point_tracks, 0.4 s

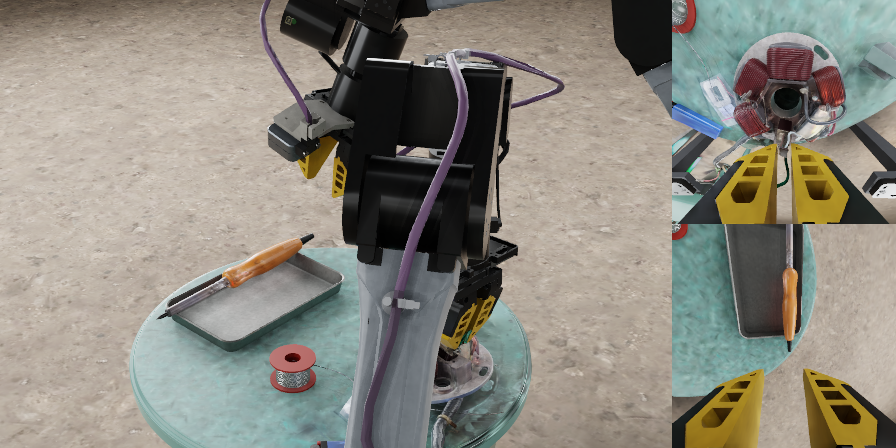R -12 -51 1194, -32 82 47, -71 -54 45, 35. L 114 105 1018, 2 91 42, 72 -30 62, 8. Camera 642, 0 -88 -48
0: (361.3, 84.7, 1.138)
1: (342.8, 191.7, 1.182)
2: (308.5, 166.6, 1.206)
10: (459.0, 219.7, 0.967)
11: (464.3, 328.1, 1.027)
12: (445.1, 338.9, 1.009)

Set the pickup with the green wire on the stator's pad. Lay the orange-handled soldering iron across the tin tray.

0: (361.2, 83.4, 1.137)
1: (342.1, 190.5, 1.181)
2: (307.8, 165.0, 1.205)
10: (460.2, 219.6, 0.967)
11: (474.6, 322.9, 1.035)
12: (436.6, 344.3, 1.000)
